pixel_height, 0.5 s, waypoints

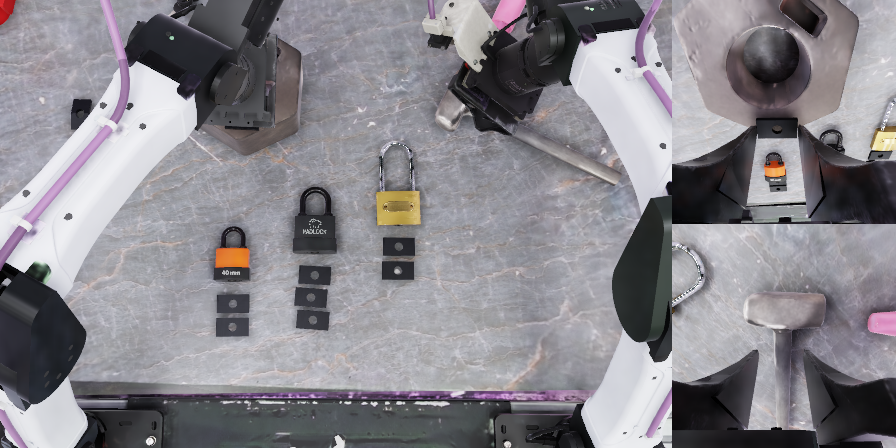R 196 804 280, -40 91 10, 44 10 89, 48. L -113 750 253, 1 95 32, 100 1 -5, 41. Camera 851, 0 99 15, 100 0 0

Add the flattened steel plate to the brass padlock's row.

R486104047501500500501 L279151141501499500489
